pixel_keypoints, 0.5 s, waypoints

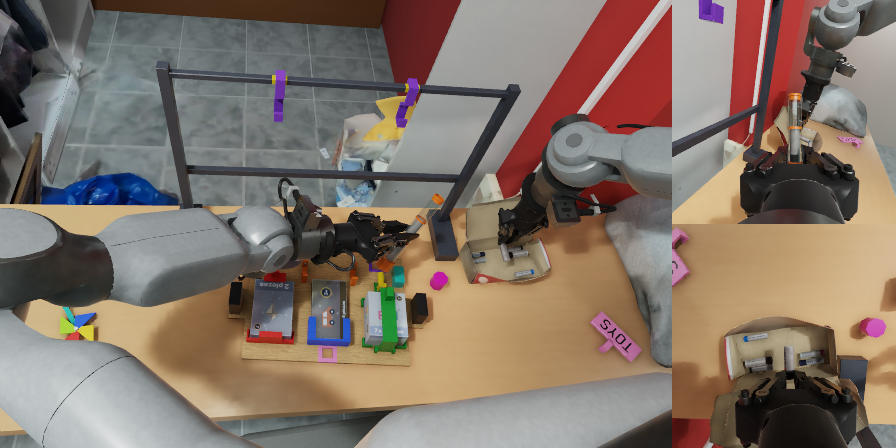R 341 37 1013, -7 47 88, -99 4 -11, 13. L 132 14 872, 86 -6 50, 41 67 -62, 21. Camera 873, 14 -55 -83

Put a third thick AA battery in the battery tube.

R706494448658503455650503449 L517520500578520505571503496
